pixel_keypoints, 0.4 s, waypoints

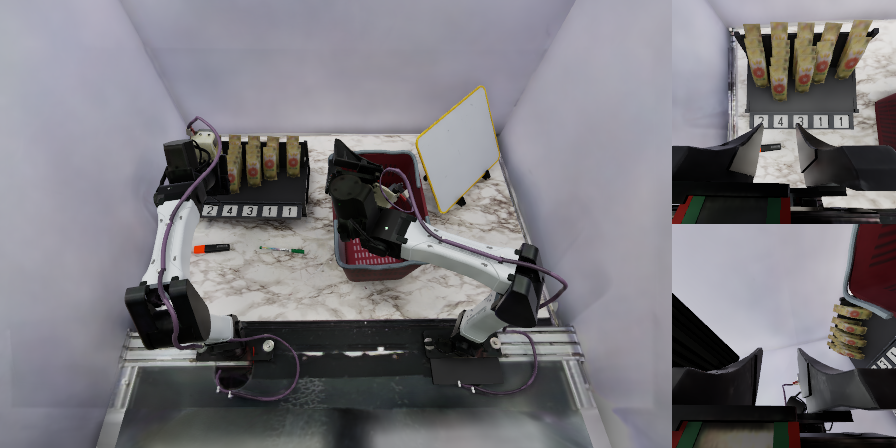R 6 -150 743, 5 -81 58, -22 56 80, 52. L -321 -116 908, 0 -40 92, 100 2 1, 51. Camera 957, 0 -50 -87

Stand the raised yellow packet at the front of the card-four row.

R500461500506382504499413497 L367465508397445508368445509
